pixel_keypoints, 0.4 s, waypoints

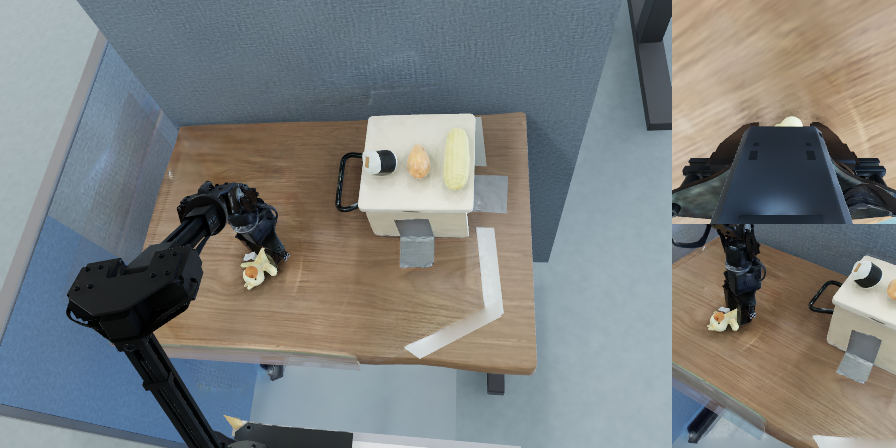R -105 39 864, 21 46 86, 80 43 -42, 39. Camera 767, -21 -44 -87

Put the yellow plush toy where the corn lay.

R388458447404506455436535451
